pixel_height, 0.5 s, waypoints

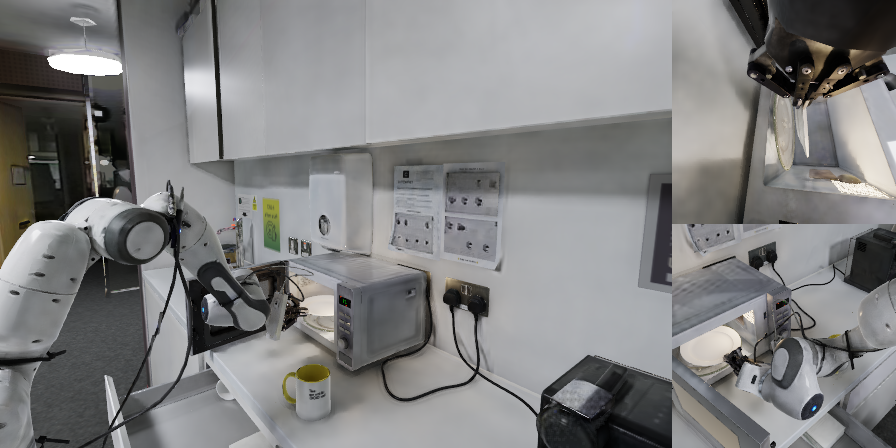R -106 454 1169, 75 26 61, 21 -96 17, 4. Camera 561, 0 13 99, 100 0 0

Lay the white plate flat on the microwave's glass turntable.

R317313090492499509496
